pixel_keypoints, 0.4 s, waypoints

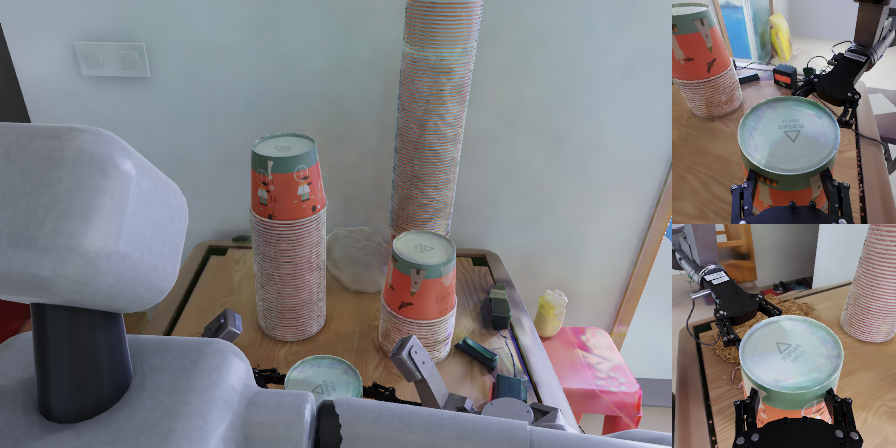R 25 299 801, -81 8 59, 51 -41 76, 70. L -78 286 811, 89 23 39, 24 48 -84, 70. Camera 810, 1 -87 -50

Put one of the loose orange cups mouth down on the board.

R578814517498826515525767514 L382772516457816515449752514
